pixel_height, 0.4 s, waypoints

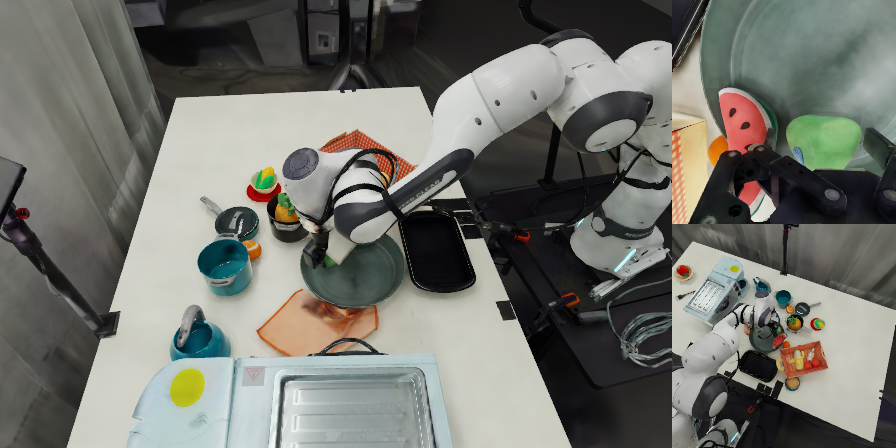R -1 804 637, 18 96 19, -64 26 -72, 88. Camera 843, 0 74 67, 100 0 0

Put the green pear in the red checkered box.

R334254032499501501499
